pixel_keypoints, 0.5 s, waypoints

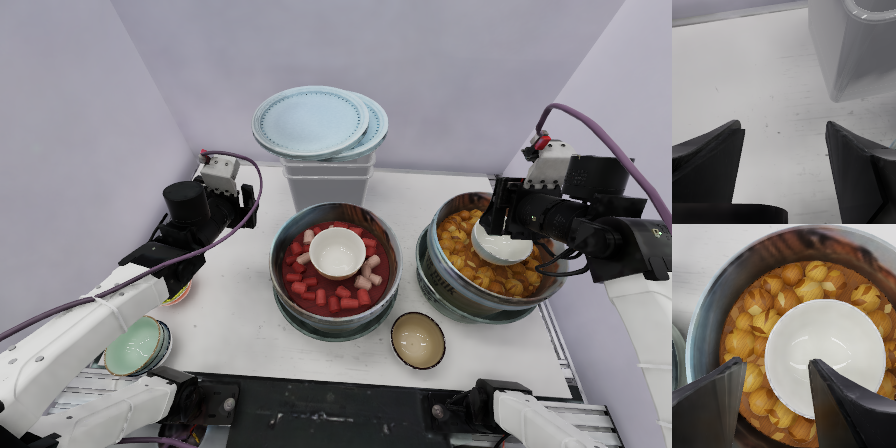R 316 -11 521, -1 -28 96, 100 3 1, 45. L -218 -54 622, 16 -60 79, 98 18 -6, 59. Camera 711, 1 -58 -81

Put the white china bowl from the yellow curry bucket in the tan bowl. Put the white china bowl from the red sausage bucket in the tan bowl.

R709530477643520490672512492 L410519270465502321438476337
